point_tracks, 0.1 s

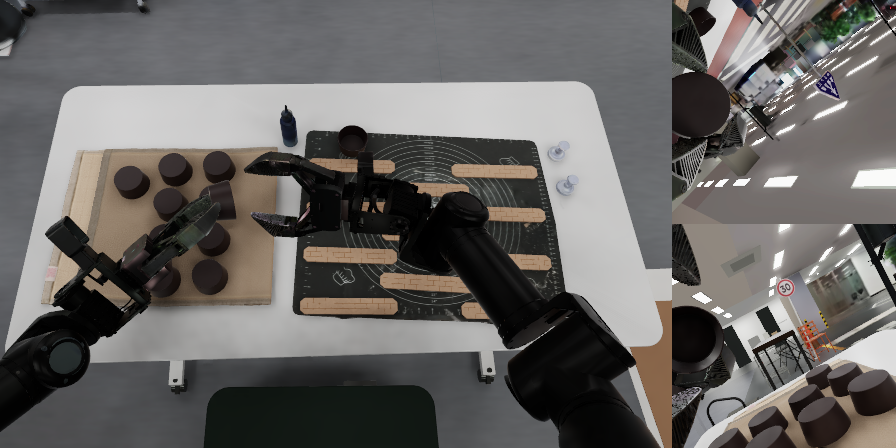R -150 -50 740, -99 -9 11, 0 78 62, 84. L -187 -35 725, 75 -66 8, 34 28 -90, 57. Camera 854, 2 -38 -93
0: (315.9, 199.7, 0.727)
1: (237.9, 165.1, 0.708)
2: (246.0, 218.7, 0.773)
10: (157.4, 252.7, 0.715)
11: (219.8, 207.8, 0.690)
12: (214.2, 196.2, 0.760)

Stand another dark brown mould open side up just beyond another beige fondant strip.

0: (314.2, 200.5, 0.726)
1: (236.2, 166.0, 0.708)
2: (244.3, 219.3, 0.772)
10: (159.1, 252.1, 0.716)
11: (221.0, 206.3, 0.696)
12: (216.0, 196.3, 0.756)
